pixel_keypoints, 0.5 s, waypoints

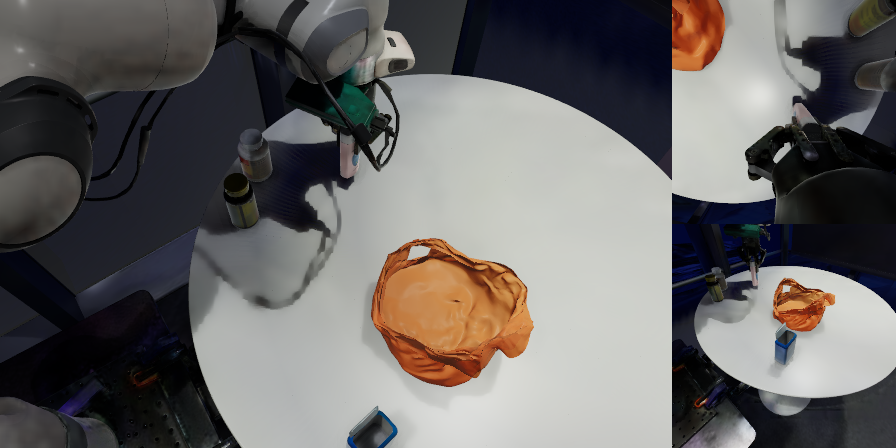R 24 -143 897, 0 54 84, -87 -41 26, 31. Camera 770, 0 -53 -85

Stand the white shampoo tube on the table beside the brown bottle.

R423409349438487372427479363
